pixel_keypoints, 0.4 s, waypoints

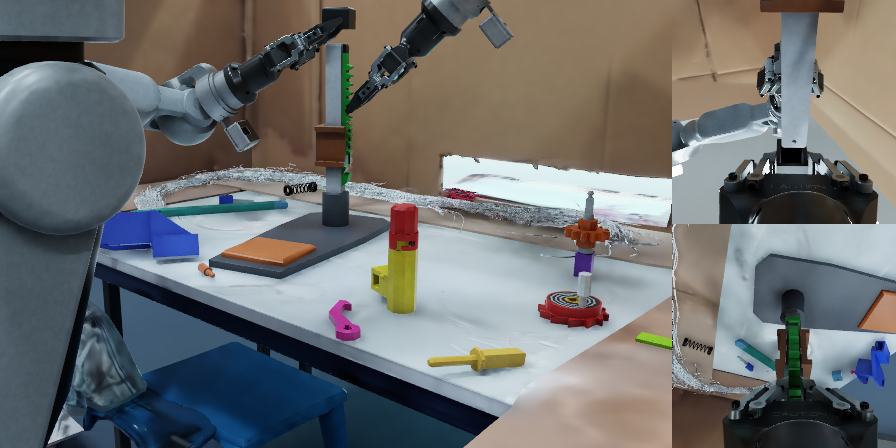R 24 -174 1039, -67 63 38, -30 24 -92, 14. L 5 -293 1015, 84 -41 -37, 30 -23 93, 34. Camera 272, 1 -97 -24

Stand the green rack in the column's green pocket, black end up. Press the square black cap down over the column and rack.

R572247503517333497514335509 L439271502505211487502210518
